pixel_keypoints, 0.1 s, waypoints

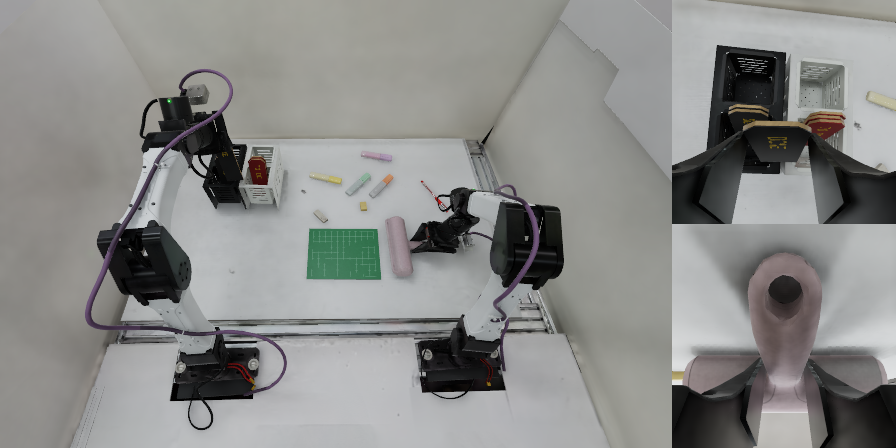R 246 66 933, -36 50 78, 4 85 -53, 29. L -318 -220 834, 5 -41 91, 99 -9 -9, 49. Camera 852, 0 -52 -85

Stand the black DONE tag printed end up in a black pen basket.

R605503502581529494582537511 L359382492388362487367363482
